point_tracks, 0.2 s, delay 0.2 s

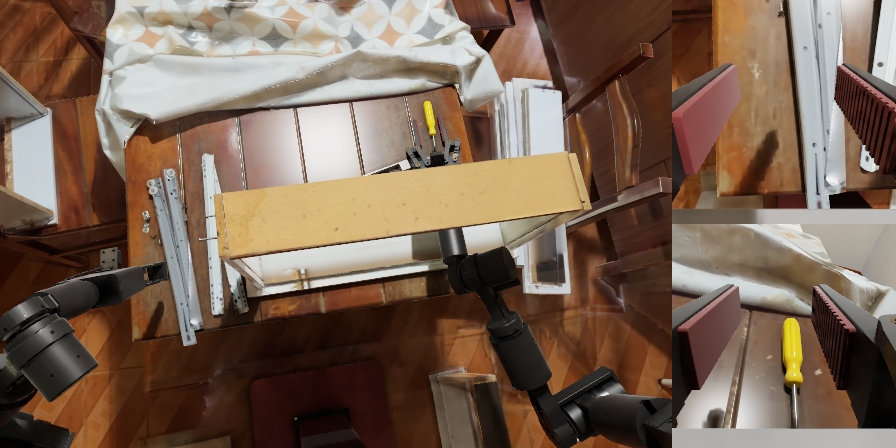R 198 -212 1017, -6 -87 49, 98 -15 -15, 44. L -353 87 878, -2 -5 100, 98 -18 1, 58. Camera 994, 8 -25 -97
0: (437.3, 170.5, 0.958)
1: (413.2, 127.9, 1.022)
2: (442.9, 122.5, 1.012)
10: (116.9, 282.2, 0.758)
11: (166.6, 267.4, 0.878)
12: (125.0, 274.8, 0.877)

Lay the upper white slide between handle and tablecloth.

0: (437.9, 169.7, 0.957)
1: (413.2, 127.2, 1.021)
2: (443.9, 121.5, 1.011)
10: (178.5, 272.4, 0.804)
11: (215.0, 247.1, 0.918)
12: (183.1, 252.1, 0.921)
